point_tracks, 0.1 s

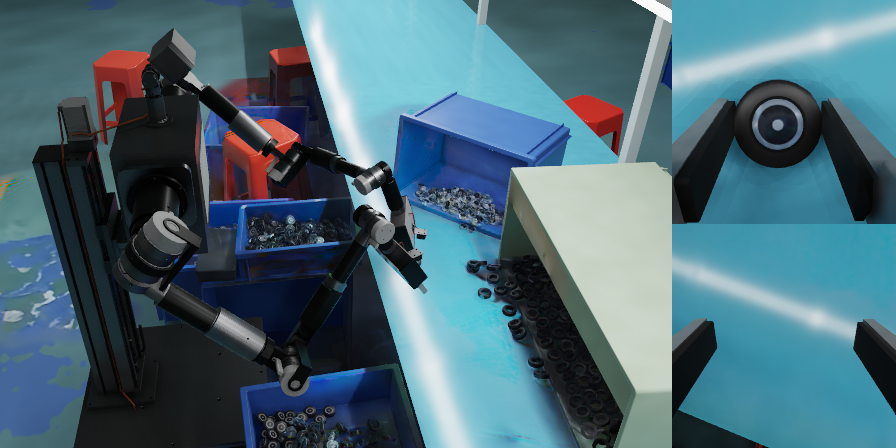R 198 144 1695, 47 55 69, 48 50 -72, 57. L 219 97 1901, 33 80 50, -11 56 -82, 34. Camera 1172, 0 -83 -56
0: (396.2, 256.9, 1.612)
1: (407.2, 273.5, 1.722)
2: (424.7, 290.8, 1.667)
10: (402.7, 224.4, 1.841)
11: (414.8, 264.8, 1.879)
12: (415.1, 253.0, 1.923)

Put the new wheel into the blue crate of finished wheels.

0: (396.2, 257.0, 1.612)
1: (407.4, 273.7, 1.722)
2: (424.6, 290.7, 1.668)
10: (402.8, 224.3, 1.841)
11: (414.9, 262.7, 1.886)
12: (415.1, 254.9, 1.916)
